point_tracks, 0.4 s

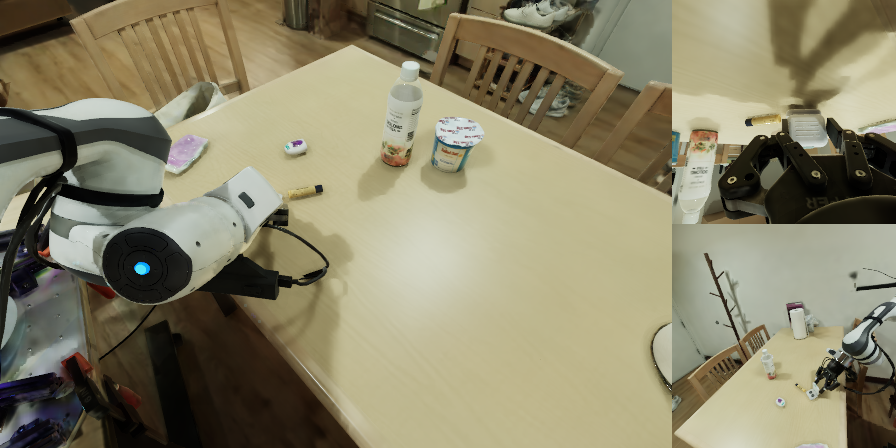R -136 -32 636, 8 -20 98, -99 -8 6, 52. Camera 516, 0 -63 -78
0: (236.6, 218.2, 0.519)
1: (279.9, 207.5, 0.634)
2: (240.4, 204.4, 0.639)

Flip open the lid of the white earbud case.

0: (236.7, 218.2, 0.519)
1: (287.3, 208.1, 0.633)
2: (233.3, 203.8, 0.640)
